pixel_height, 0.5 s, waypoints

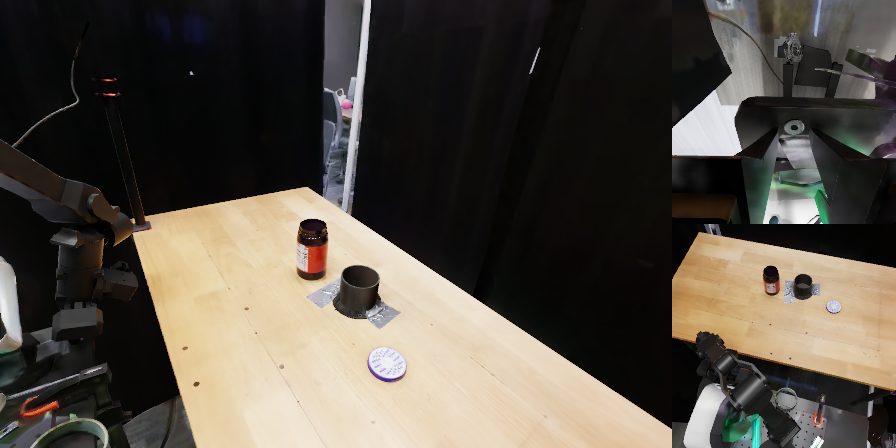R -433 473 429, -23 96 -17, 57 -1 -82, 29. Camera 474, 3 47 88, 100 -6 0

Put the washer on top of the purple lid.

R075334000499500500494
